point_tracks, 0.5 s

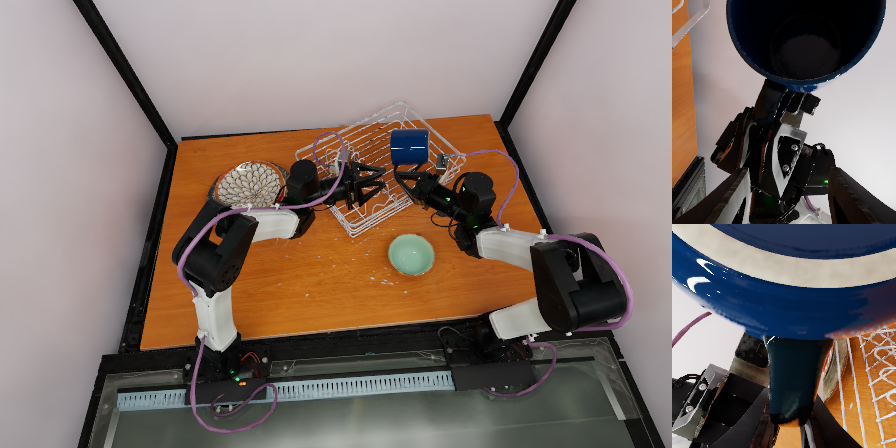R 153 -110 838, -79 -50 37, 29 23 93, 13. L 103 -104 816, 97 -23 5, -9 -56 -82, 39. Camera 883, -3 -52 -86
0: (445.4, 201.6, 0.794)
1: (399.3, 175.4, 0.822)
2: (401.0, 180.3, 0.853)
10: (329.9, 190.6, 0.810)
11: (380.2, 170.5, 0.792)
12: (379.9, 187.4, 0.841)

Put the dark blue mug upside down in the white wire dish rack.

0: (444.9, 178.0, 0.785)
1: (399.7, 163.2, 0.853)
2: (403.5, 165.6, 0.868)
10: (335.3, 207.7, 0.782)
11: (386.7, 194.1, 0.803)
12: (377.5, 208.5, 0.852)
